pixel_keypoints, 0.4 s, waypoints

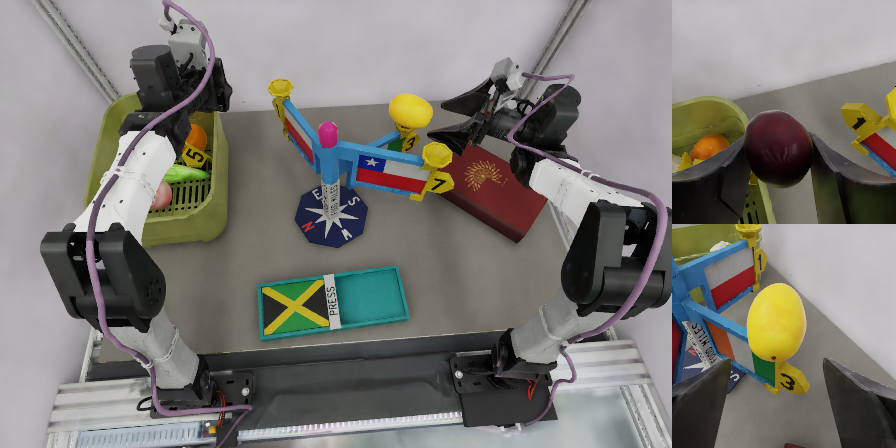R 215 -217 723, -91 -38 19, 42 -81 40, 83. L -252 -290 745, 17 -70 70, 98 17 -7, 48. Camera 816, -1 -45 -89

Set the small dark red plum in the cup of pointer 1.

R662371500596371498612315501 L382315472417256435405252433
